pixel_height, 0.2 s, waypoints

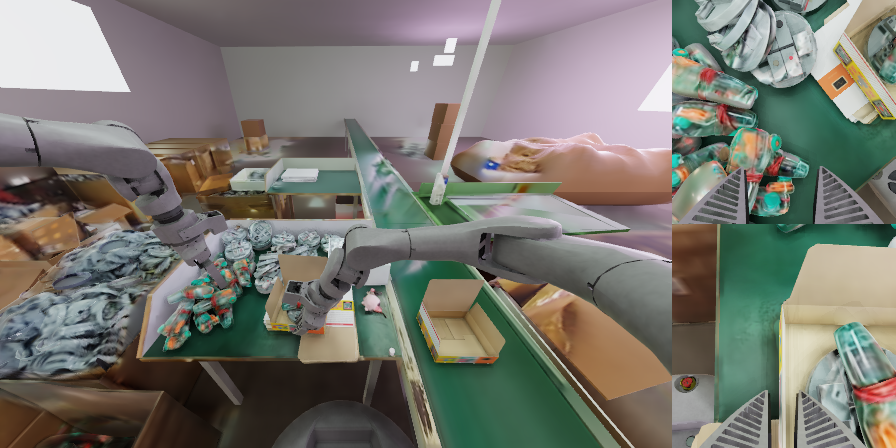R -122 607 341, -43 90 11, 9 -8 99, 21. L -367 461 411, 5 99 11, 77 3 -64, 58. Base. Camera 653, 0 54 84, 100 0 0

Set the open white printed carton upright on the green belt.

R298327044500500500499 L217278191500500500502 B500500500
